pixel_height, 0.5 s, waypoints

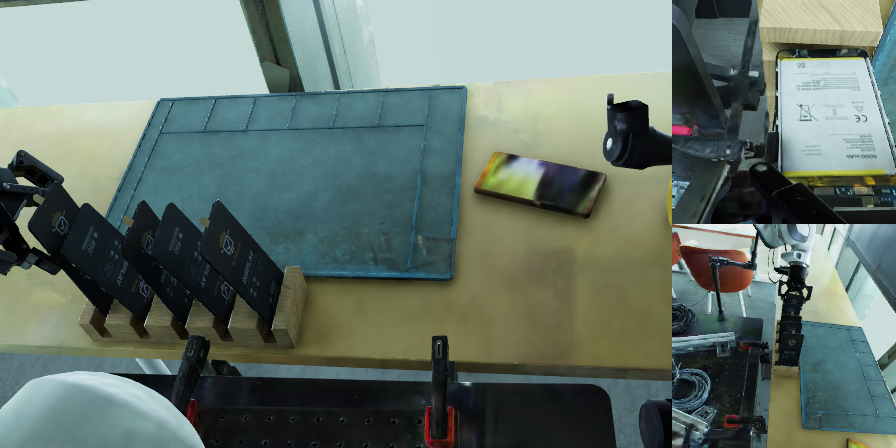R -423 585 520, 63 76 -15, 15 8 99, 72. Camera 714, -14 75 64, 98 19 0

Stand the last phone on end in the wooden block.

R076252111501500502459
